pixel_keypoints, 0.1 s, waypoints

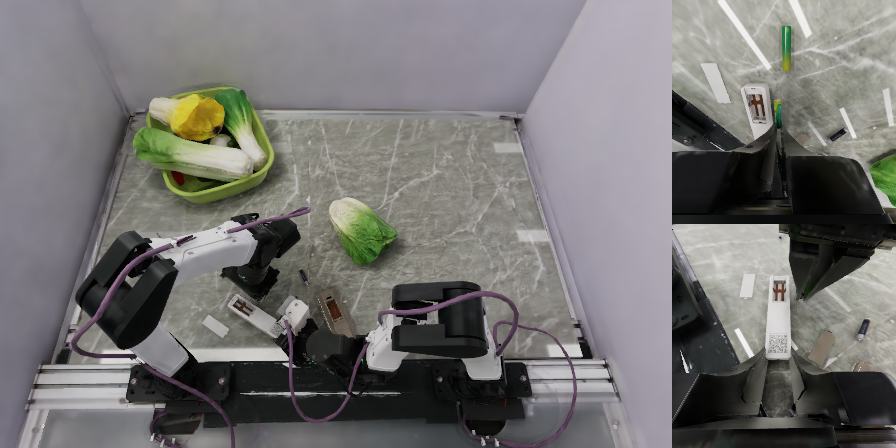R -118 236 963, -80 -26 53, 54 -71 45, 35. L -173 156 979, -29 42 86, 56 -65 51, 9. Camera 969, 3 -51 -86

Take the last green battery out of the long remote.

R489697501440674505452650499 L439571521432584520426596525
